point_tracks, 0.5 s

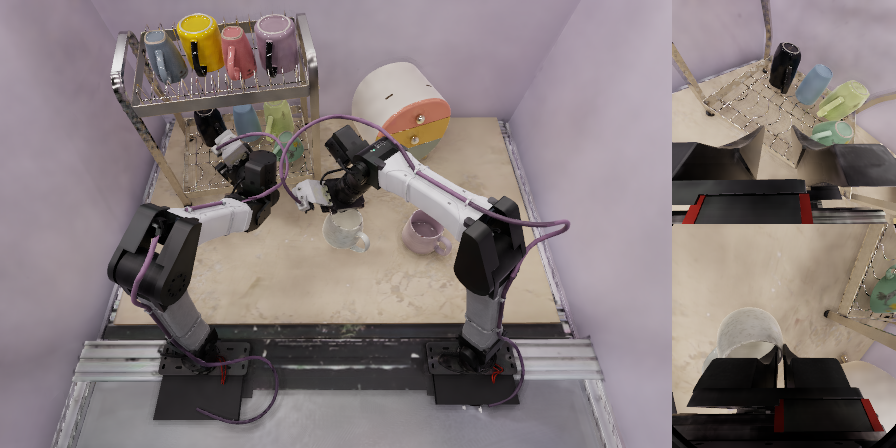R 9 -39 840, -45 38 81, -31 -92 26, 6. L -252 -155 895, -59 -59 55, 74 -66 8, 42. Camera 858, 1 -49 -87
0: (364.7, 185.1, 0.743)
1: (341.2, 213.0, 0.837)
2: (337.9, 203.3, 0.844)
10: (261.0, 189.2, 0.829)
11: (248.3, 156.7, 0.897)
12: (230.1, 172.2, 0.892)

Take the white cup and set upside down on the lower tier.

0: (370.2, 171.0, 0.721)
1: (332.0, 195.9, 0.797)
2: (330.6, 187.9, 0.802)
10: (253.6, 217.8, 0.761)
11: (247.5, 176.7, 0.827)
12: (231.7, 194.7, 0.842)
